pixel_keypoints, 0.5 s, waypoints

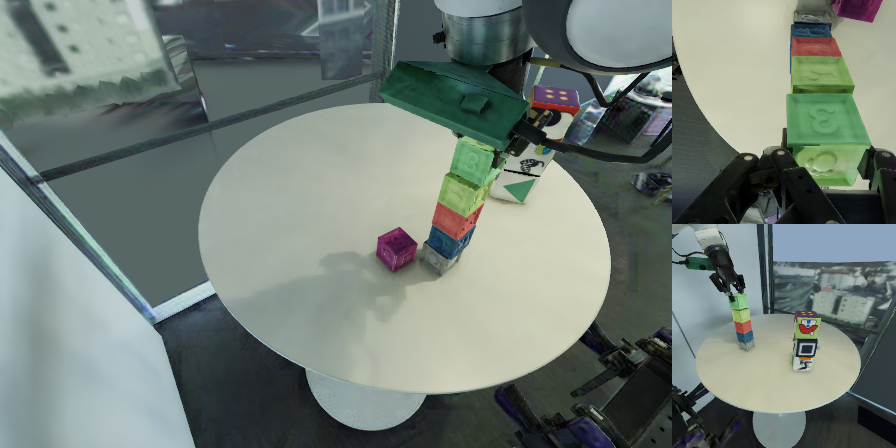R 201 -101 449, 31 47 83, -66 -52 54, 50. Camera 518, -2 -69 -72

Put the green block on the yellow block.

R647295517675423494607375535
